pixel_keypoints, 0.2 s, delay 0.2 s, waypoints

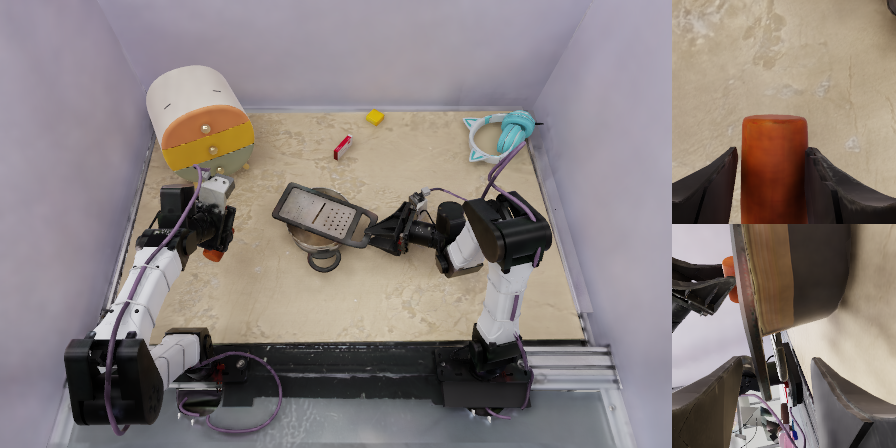R 87 25 1012, -91 -23 35, 17 56 81, 45. L -263 20 959, 21 -20 96, 95 29 -15, 42. Camera 974, 0 -47 -88

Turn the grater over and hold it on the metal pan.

R582529500532497494535521501 L359531499391515503382511496
